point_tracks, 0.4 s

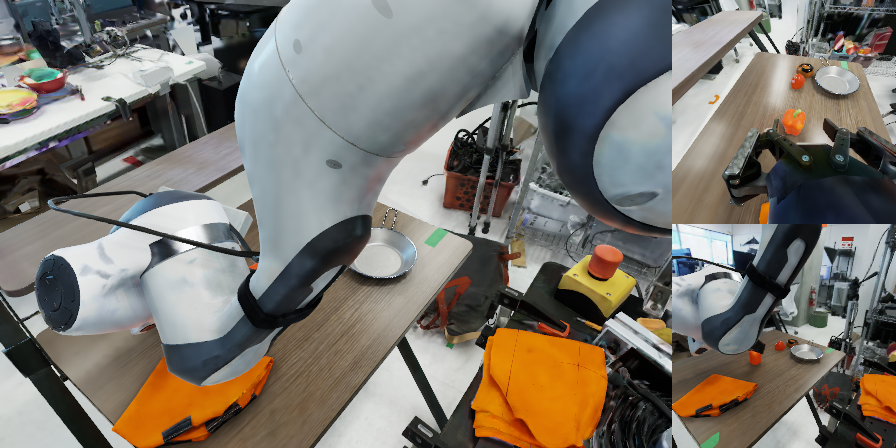R -128 76 726, 34 5 94, 91 25 -34, 80. Camera 586, 0 -78 -62
0: (208.4, 277.0, 0.613)
1: (228.1, 263.5, 0.743)
2: (281.9, 281.9, 0.709)

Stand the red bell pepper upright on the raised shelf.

0: (222.6, 278.6, 0.655)
1: (237.0, 267.1, 0.785)
2: (288.8, 284.8, 0.753)
